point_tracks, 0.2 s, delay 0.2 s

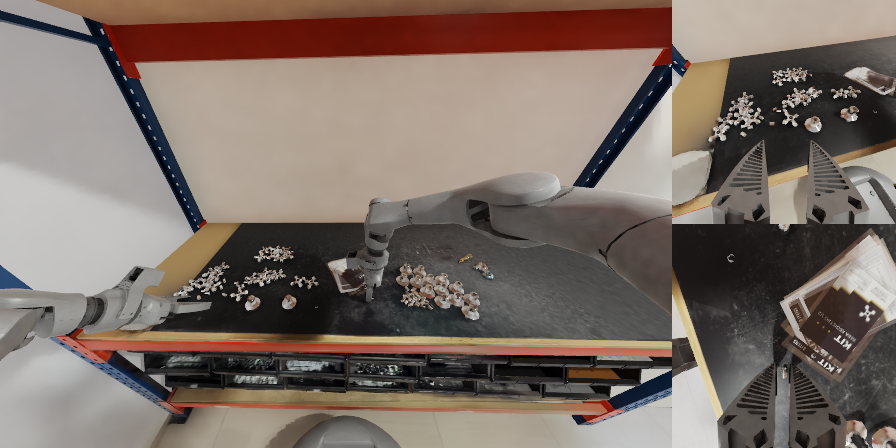R 132 288 747, 1 85 53, 29 -51 81, 22. L -451 253 606, 20 32 93, 96 13 -25, 75. Base. Camera 665, -2 -85 -53
0: (371.9, 275.1, 0.683)
1: (368.5, 300.7, 0.730)
2: (370.0, 292.1, 0.764)
10: (155.9, 305.6, 0.495)
11: (208.0, 305.9, 0.594)
12: (185.0, 298.9, 0.618)
base: (0.000, 0.000, 0.000)

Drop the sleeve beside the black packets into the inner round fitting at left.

0: (371.6, 276.1, 0.685)
1: (368.2, 301.7, 0.731)
2: (369.8, 292.9, 0.766)
10: (155.8, 305.6, 0.495)
11: (208.0, 305.9, 0.594)
12: (185.0, 298.9, 0.618)
